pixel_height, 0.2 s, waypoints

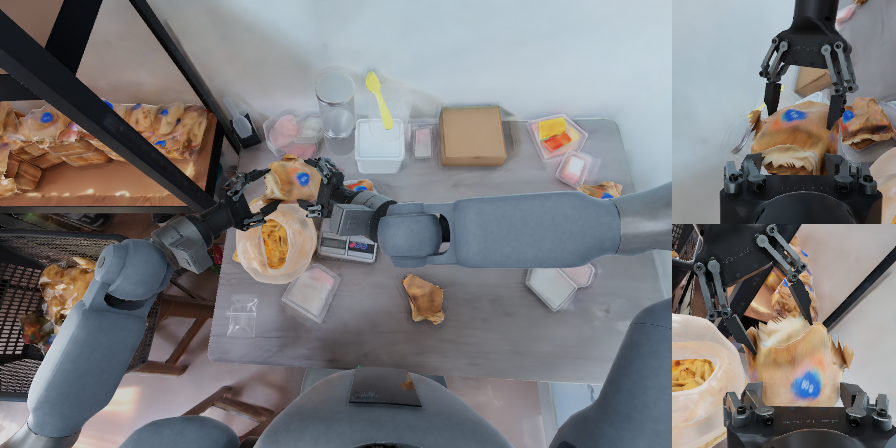R -138 627 321, -68 45 58, 28 -57 77, 77. L -186 614 306, 61 41 67, 16 77 -61, 67. Camera 873, -9 94 33, 100 10 0

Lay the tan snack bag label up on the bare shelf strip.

R300179245500500500466 L276184259500500500460
